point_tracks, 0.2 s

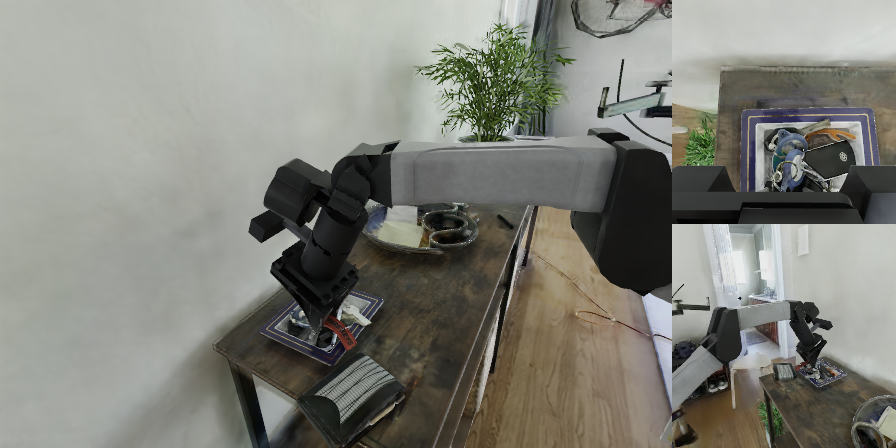R -17 144 504, -33 70 64, 56 -40 73, 36. Camera 393, -7 -90 -43
0: (353.3, 270.5, 0.427)
1: (313.7, 330.2, 0.483)
2: (335.1, 307.9, 0.524)

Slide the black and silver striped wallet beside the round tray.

0: (357.8, 236.6, 0.403)
1: (307.5, 298.0, 0.459)
2: (330.4, 278.1, 0.500)
